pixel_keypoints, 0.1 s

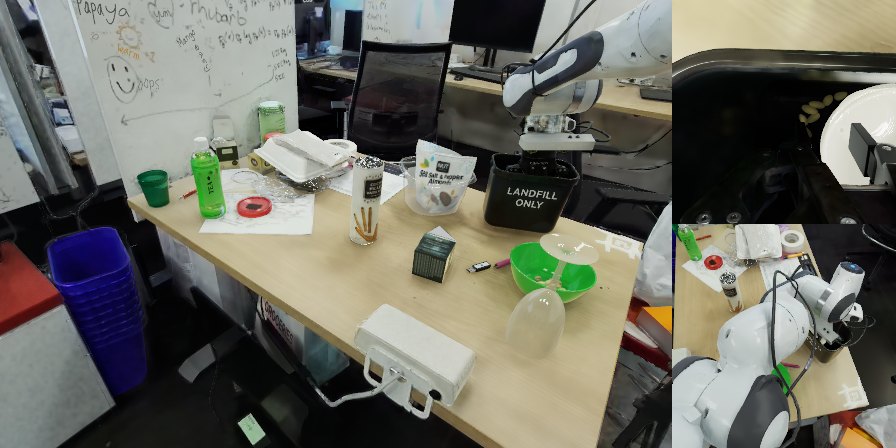R 496 -58 963, 4 94 35, -97 -5 23, 36. Camera 527, 2 -85 -53

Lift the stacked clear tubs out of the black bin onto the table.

R700397502699467508690467500
